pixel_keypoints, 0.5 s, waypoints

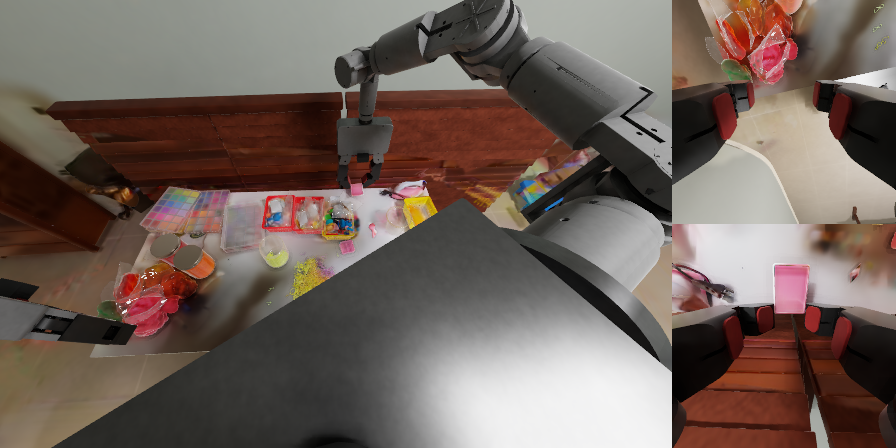R 94 -171 921, 0 53 85, -100 4 -2, 28. L -511 221 462, -1 54 84, 97 20 -11, 106. Base. Head -32 58. Camera 726, 0 -53 -85

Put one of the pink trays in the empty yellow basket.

R526408469527441473518442472 L197640500288665500239643500 B500500500
